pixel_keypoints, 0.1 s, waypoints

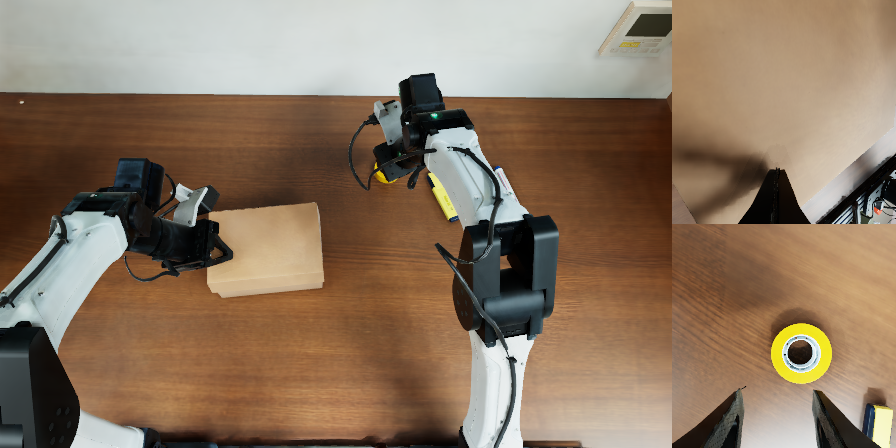R 105 -120 883, -21 4 98, 89 -41 20, 39. L -183 51 767, 59 25 77, 81 -20 -55, 0. Camera 835, 1 -43 -90

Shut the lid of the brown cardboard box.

R579386506543413506572395506 L333524509397548510389551509
